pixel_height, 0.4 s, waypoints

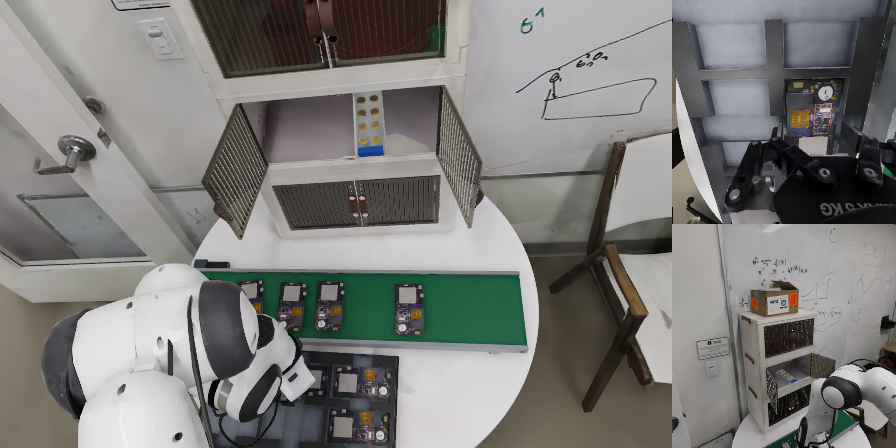R -260 1137 299, 1 100 0, 11 0 99, 79. Camera 1166, -13 84 53, 99 15 0

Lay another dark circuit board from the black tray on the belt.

R299380024500500500499
